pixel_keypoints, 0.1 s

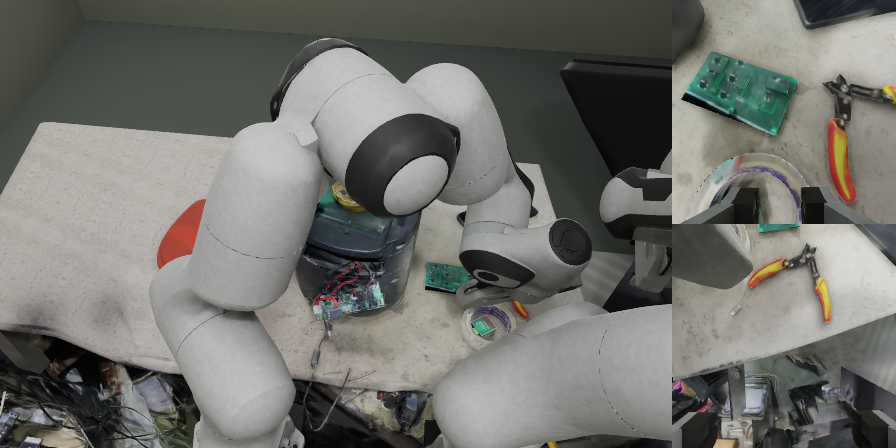R 521 60 979, 0 64 77, 31 -73 61, 77. L 310 137 1051, -7 40 92, 98 -15 14, 23. Camera 971, 0 -64 -77

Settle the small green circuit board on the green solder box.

R829484500798586498798519502 L680571492672599492647600496
